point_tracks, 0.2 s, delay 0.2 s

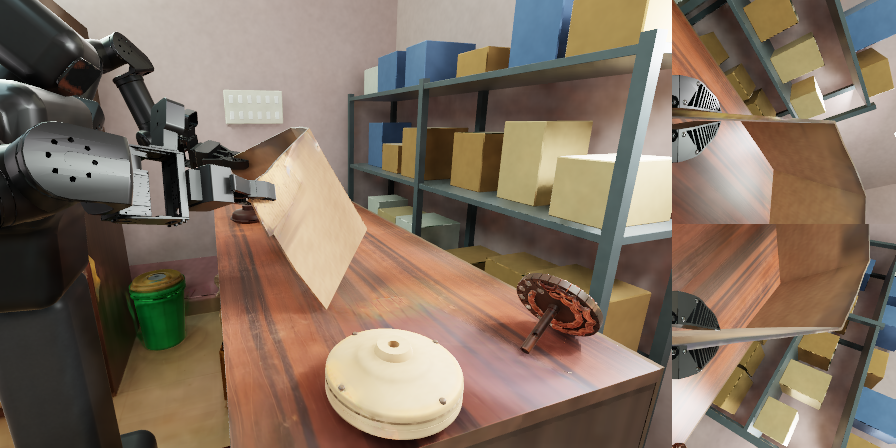R -120 -52 637, 63 0 78, 77 -18 -61, 8. L -269 -182 1072, 96 23 -14, -26 59 -77, 8. Camera 352, -1 -96 -27
0: (205.9, 189.4, 0.543)
1: (262.5, 196.3, 0.646)
2: (272.9, 192.6, 0.628)
10: (208.4, 154.4, 1.089)
11: (243.2, 164.9, 1.062)
12: (247.4, 160.6, 1.083)

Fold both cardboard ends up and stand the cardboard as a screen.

0: (231.6, 159.1, 0.598)
1: (284.2, 177.7, 0.692)
2: (291.0, 176.9, 0.678)
10: (223.2, 143.4, 1.054)
11: (260.7, 158.7, 1.045)
12: (263.0, 156.9, 1.063)
